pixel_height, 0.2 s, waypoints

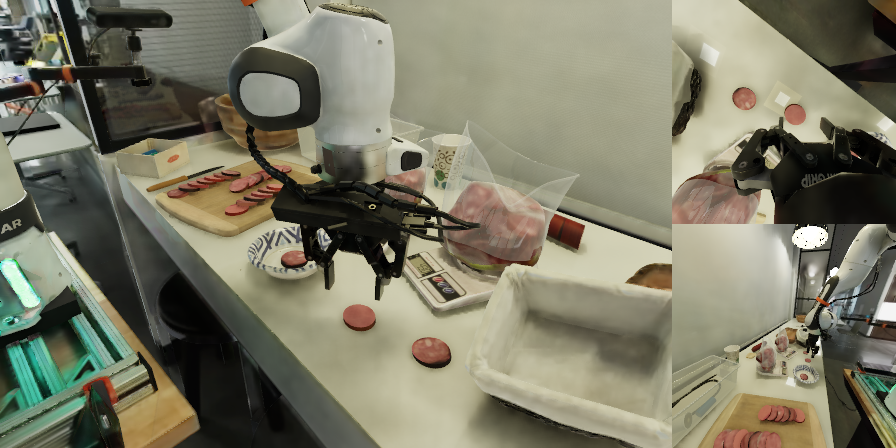R 14 357 485, -1 100 1, -94 -1 35, 69. Camera 416, -2 47 88, 100 3 0

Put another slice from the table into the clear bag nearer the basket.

R360289055500501499499
